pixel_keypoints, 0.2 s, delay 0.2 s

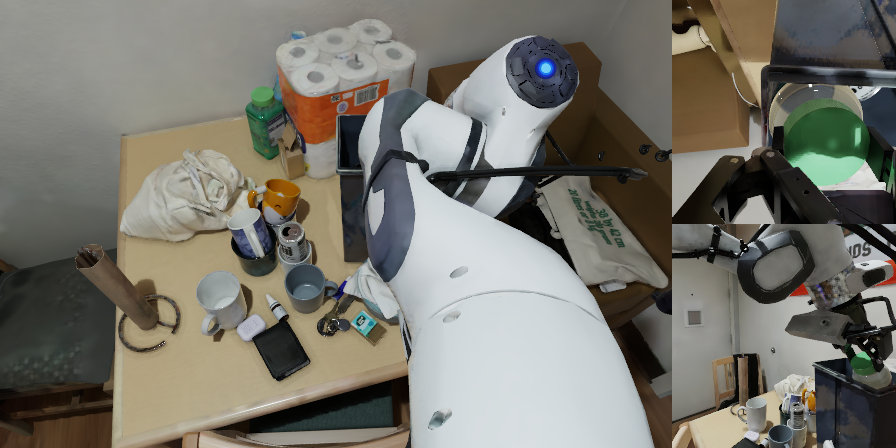R 174 -135 725, -3 1 100, -100 5 -3, 60. Camera 919, 0 -57 -82

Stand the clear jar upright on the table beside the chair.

R629336457617364463592365465
